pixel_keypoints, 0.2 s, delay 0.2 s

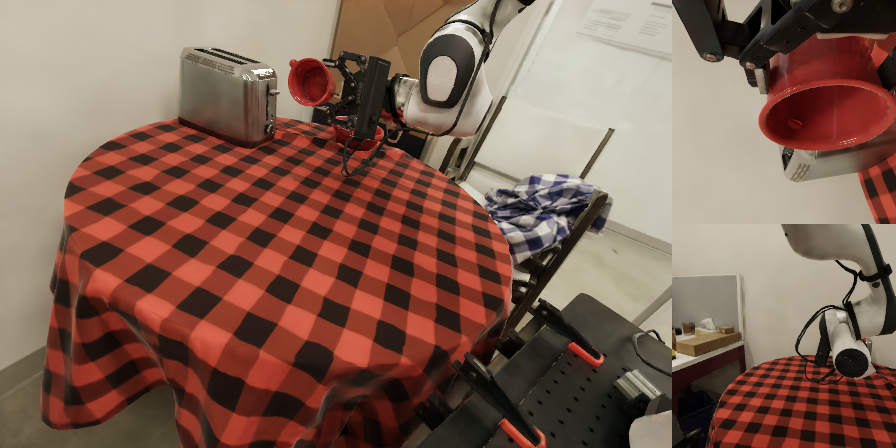R -39 -297 696, -88 -32 35, -19 92 35, 81. Camera 345, 22 -81 -54

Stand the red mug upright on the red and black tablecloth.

R547323475496292501488333447
